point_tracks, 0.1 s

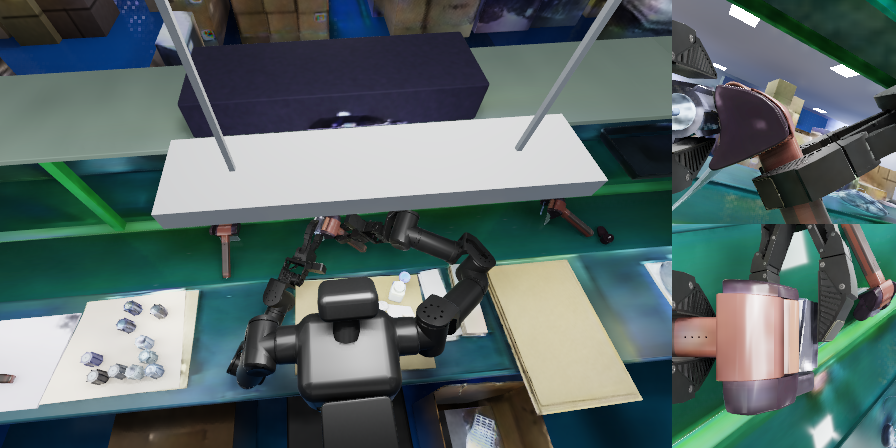R 11 40 1354, -63 9 77, 32 -87 36, 30. L -74 4 1332, 34 -87 35, 33 46 82, 54. Camera 1347, -1 -53 -85
0: (357.8, 231.6, 1.262)
1: (336.6, 238.8, 1.345)
2: (340.4, 228.3, 1.364)
10: (307.8, 251.0, 1.290)
11: (321.6, 229.0, 1.363)
12: (314.9, 220.9, 1.301)

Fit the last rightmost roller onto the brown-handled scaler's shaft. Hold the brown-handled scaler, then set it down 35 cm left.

0: (358.0, 231.2, 1.261)
1: (337.9, 235.0, 1.351)
2: (339.5, 230.9, 1.358)
10: (305.8, 256.6, 1.281)
11: (320.0, 234.2, 1.354)
12: (313.0, 226.1, 1.292)
